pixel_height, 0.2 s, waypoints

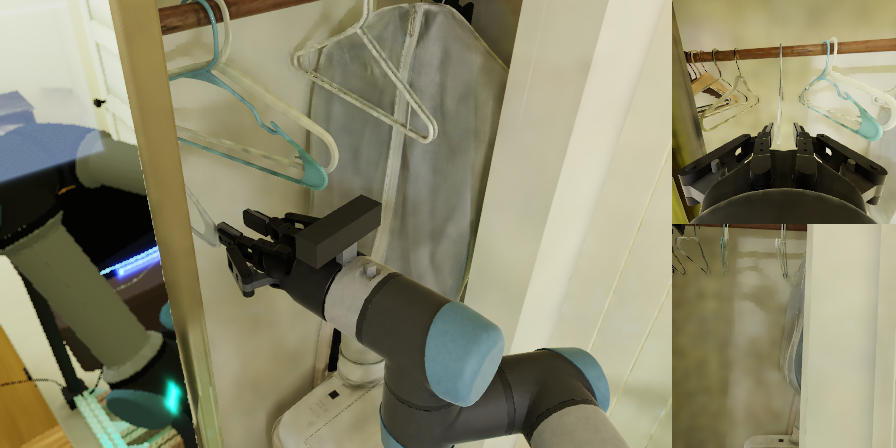R -104 339 492, -75 -1 66, 66 0 75, 30. Camera 1202, 0 56 83, 100 0 0

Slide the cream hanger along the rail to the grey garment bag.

R283208875500501500501
